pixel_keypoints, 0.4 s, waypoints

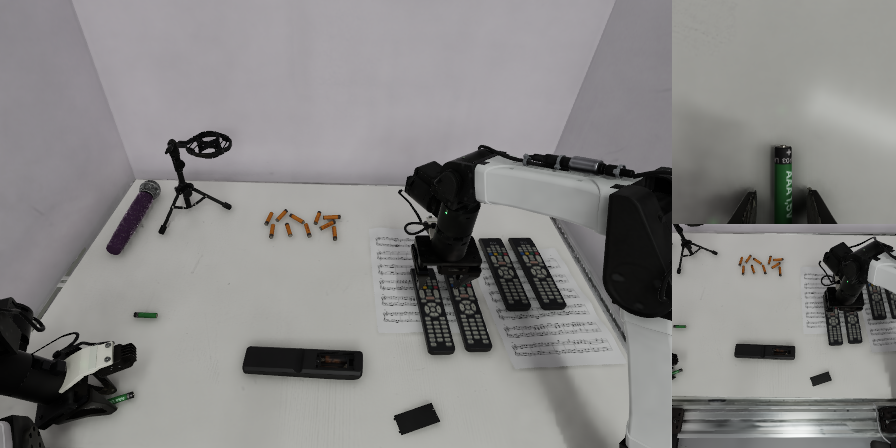R 187 107 765, -1 73 68, -100 1 -3, 62. L -367 281 670, 47 54 70, 36 61 -70, 32. Camera 670, 2 -76 -65

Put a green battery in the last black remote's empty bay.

R615518500622587500581588500 L201731501272781507273740500
